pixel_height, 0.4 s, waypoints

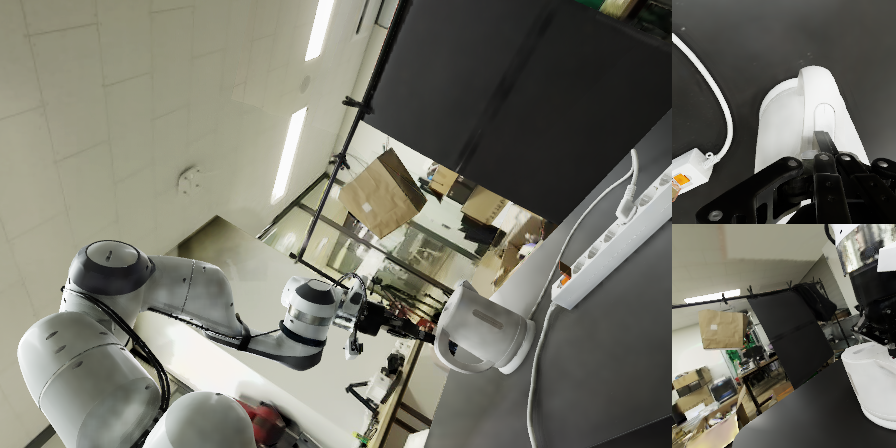R 162 150 965, 21 98 1, -4 0 100, 0. Camera 337, 28 -17 94, 52 85 0

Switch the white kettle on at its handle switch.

R427336191500501501527
